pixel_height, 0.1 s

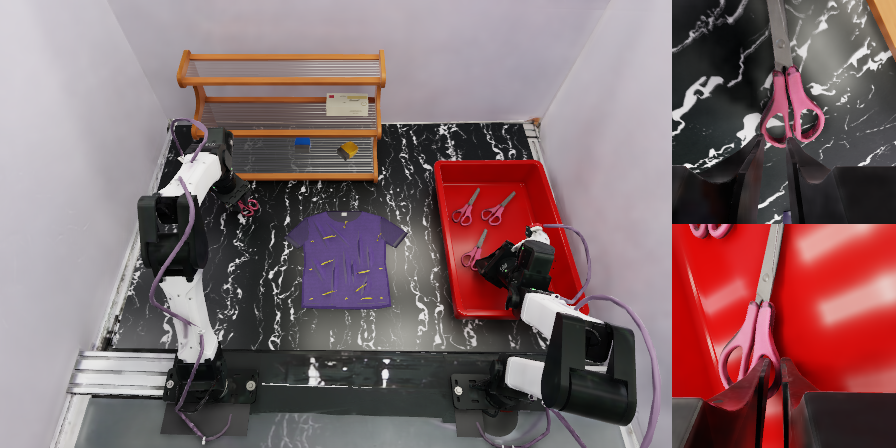R 358 919 431, -5 62 78, 83 47 -31, 9. L -265 906 601, -12 96 27, 63 -14 77, 17. Camera 947, -1 86 51, 100 1 0

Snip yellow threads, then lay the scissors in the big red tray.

R484263029500500500491 L240204041499500499501
